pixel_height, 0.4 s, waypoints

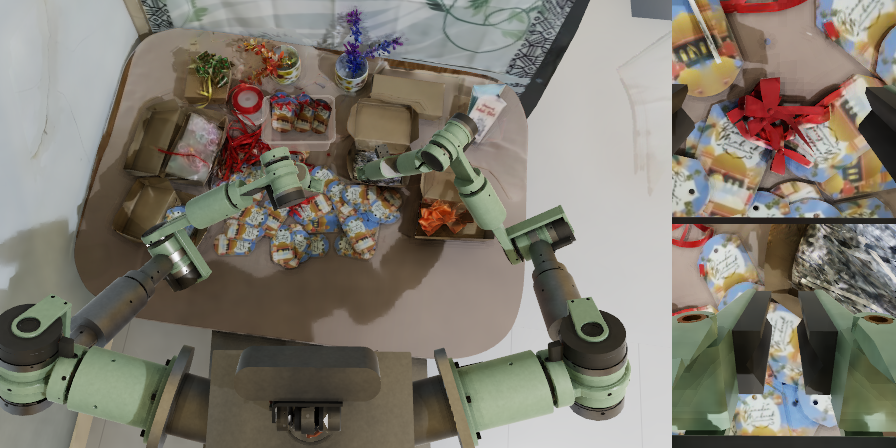R 94 1211 527, -30 90 30, 94 23 25, 13. L -86 1259 513, 4 97 23, 99 -1 -17, 75. Camera 1330, 1 95 31, 100 -1 0

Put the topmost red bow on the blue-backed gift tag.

R368173118500500499502 L293185060500500500450
